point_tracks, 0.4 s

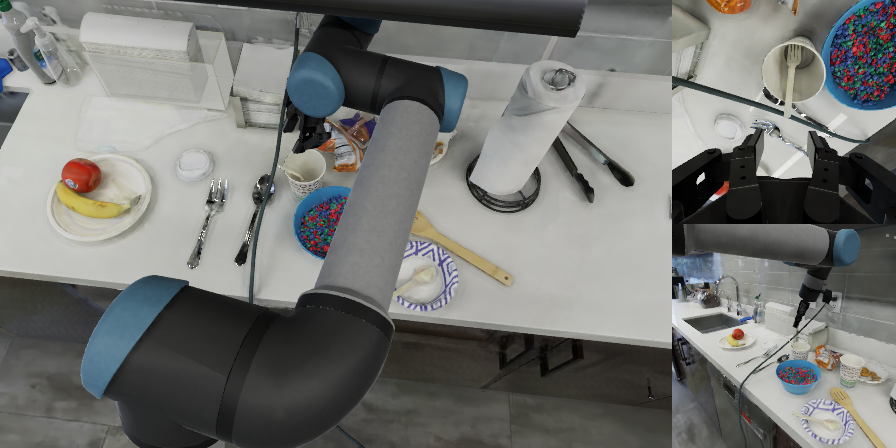R -76 -163 893, -37 46 81, 42 86 -30, 40. Camera 950, 0 -46 -89
0: (316.9, 91.2, 0.797)
1: (288.7, 122.7, 0.902)
2: (301.4, 148.8, 0.885)

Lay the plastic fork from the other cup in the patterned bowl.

0: (315.3, 92.8, 0.799)
1: (287.1, 124.3, 0.904)
2: (299.8, 150.5, 0.886)
